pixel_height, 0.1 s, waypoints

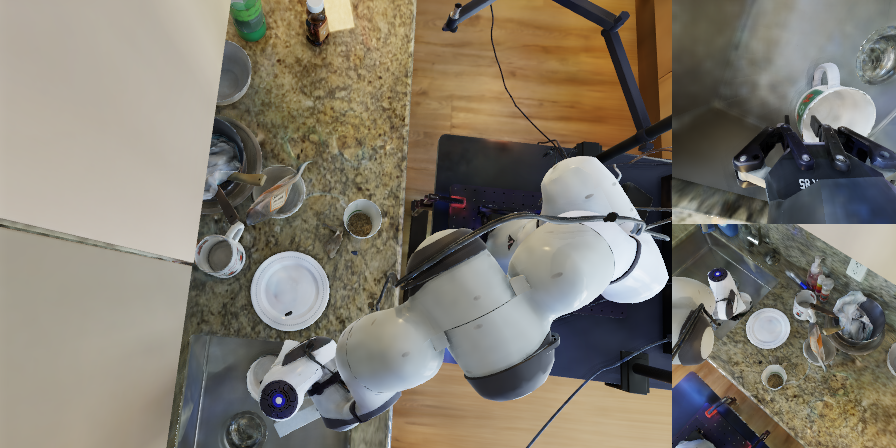R -116 1104 -197, -4 100 -2, -91 -5 -41, 42. Camera 1181, 0 99 16, 100 0 0

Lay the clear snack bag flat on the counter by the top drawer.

R290370091500499500501
